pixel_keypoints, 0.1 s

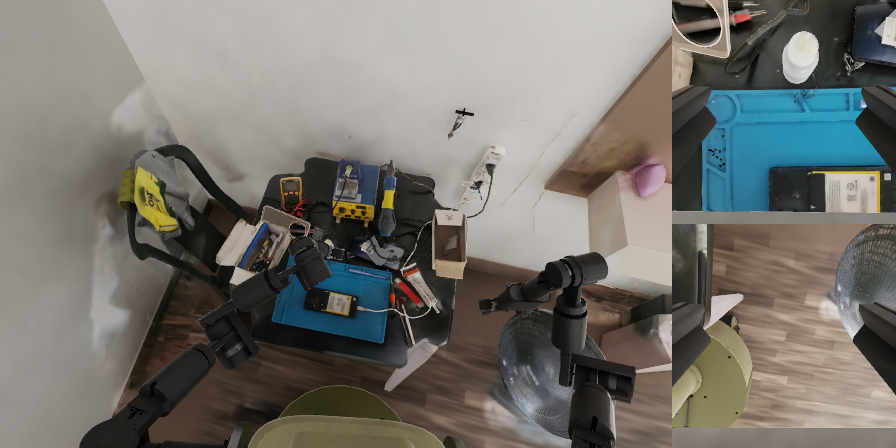R 468 252 1133, 2 43 90, 100 4 -4, 78. L -50 79 1220, 8 9 99, 98 20 -10, 78. Camera 1257, 1 -46 -89

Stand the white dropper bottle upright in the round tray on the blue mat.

L484536496504540496473530497
